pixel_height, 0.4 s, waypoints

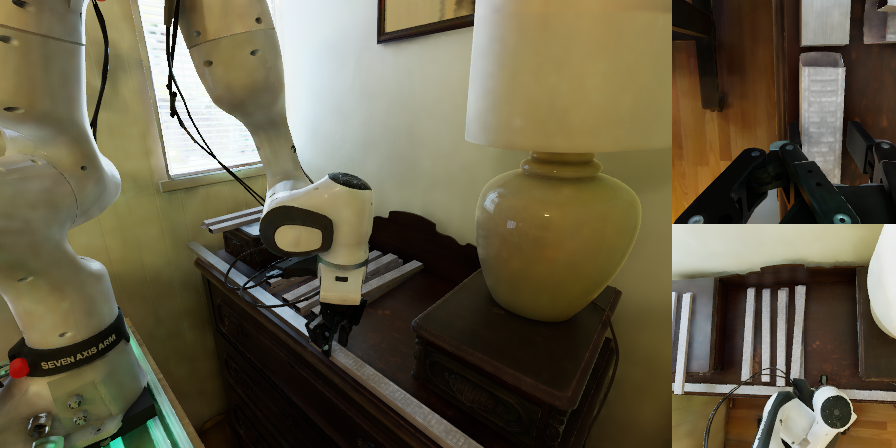R -9 453 527, -9 99 10, 73 0 68, 41. Camera 463, -1 35 94, 100 1 0

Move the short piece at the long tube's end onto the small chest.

R335347007500500500506
